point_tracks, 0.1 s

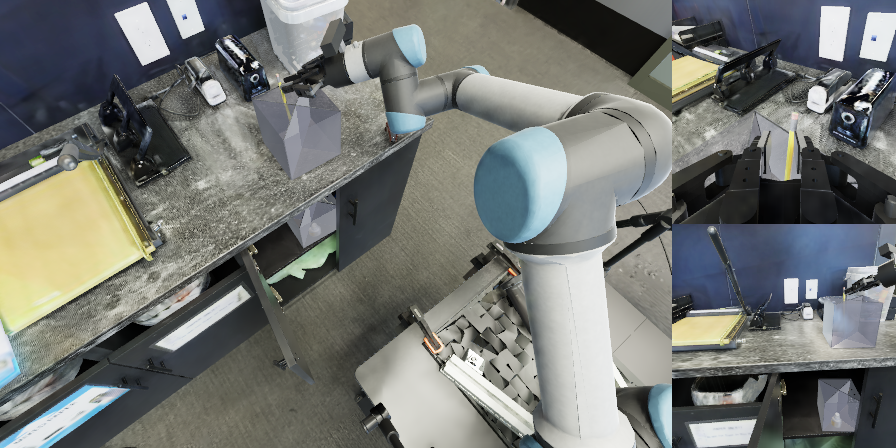R -104 -322 819, -88 7 46, 21 -82 53, 22. Camera 1147, 0 -45 -89
0: (336.8, 69.4, 0.763)
1: (287.9, 89.2, 0.808)
2: (293.0, 78.1, 0.830)

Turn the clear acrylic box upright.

0: (340.0, 66.0, 0.754)
1: (290.4, 86.2, 0.799)
2: (295.5, 75.0, 0.821)
